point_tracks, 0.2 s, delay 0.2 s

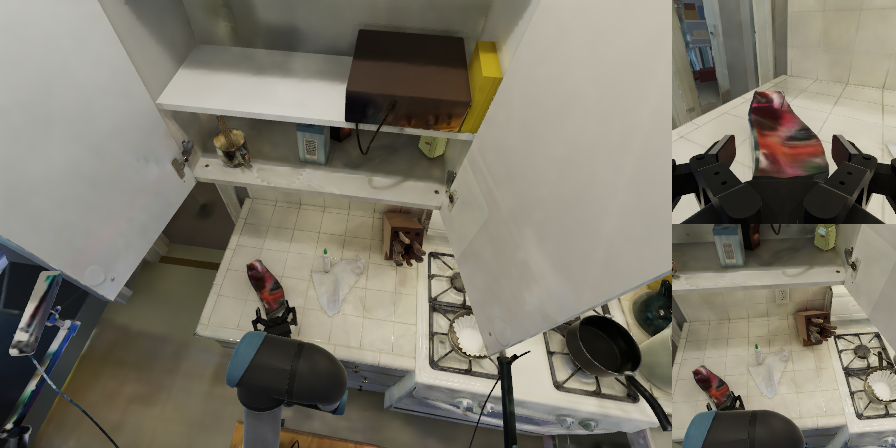R -221 282 1118, -32 -64 70, 94 -28 18, 85. Camera 1186, 0 -54 -84
0: (278.7, 336.4, 1.035)
1: (256.9, 310.5, 1.109)
2: (286.6, 300.8, 1.128)

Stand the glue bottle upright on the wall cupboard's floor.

0: (298.1, 319.9, 1.057)
1: (278.1, 296.1, 1.142)
2: (307.2, 288.5, 1.157)
